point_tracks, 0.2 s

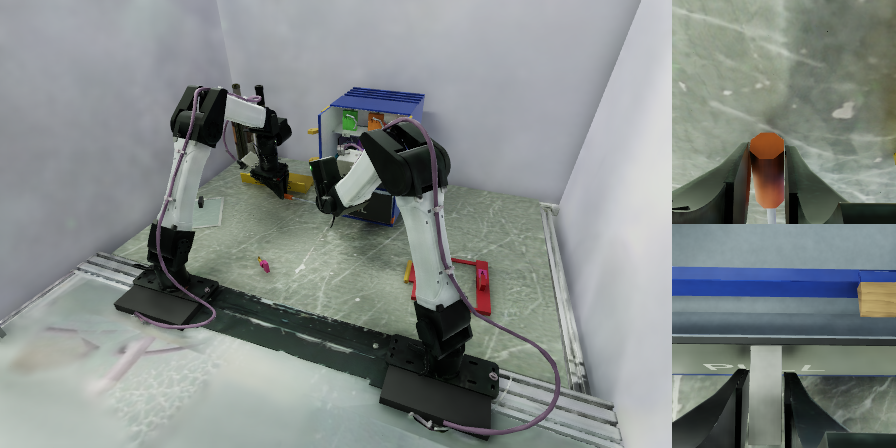R 47 -71 1026, 37 -28 88, 92 20 -33, 13. L -178 -99 1169, -5 75 66, 38 -59 71, 14. Camera 627, 0 -82 -58
0: (336.9, 209.0, 0.920)
1: (347.3, 197.8, 1.032)
2: (358.1, 199.8, 1.021)
10: (278.7, 161.0, 1.090)
11: (283.3, 190.5, 1.181)
12: (278.1, 196.2, 1.157)

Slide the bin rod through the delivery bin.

0: (336.6, 208.8, 0.921)
1: (347.2, 197.4, 1.032)
2: (357.0, 199.4, 1.022)
10: (282.7, 158.7, 1.068)
11: (288.1, 190.6, 1.152)
12: (285.0, 194.0, 1.138)
